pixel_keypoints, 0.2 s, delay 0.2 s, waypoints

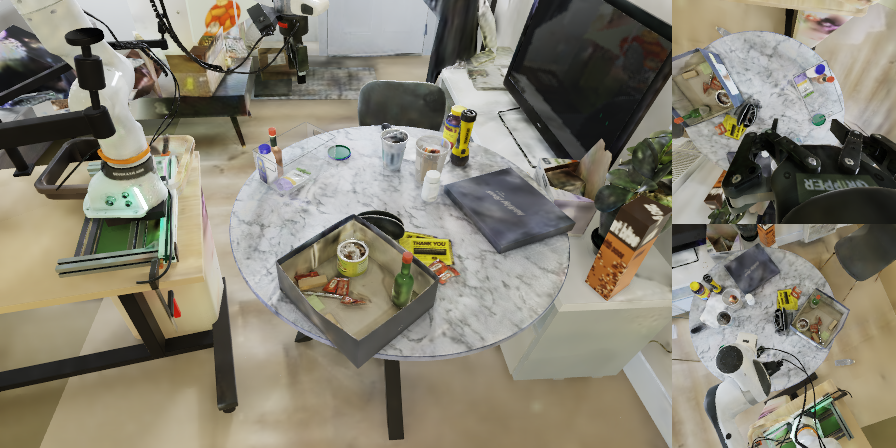R -105 -398 1150, 0 72 70, -32 -66 68, 88. Camera 907, -1 -73 -68

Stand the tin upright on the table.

R509300452516381455502349457
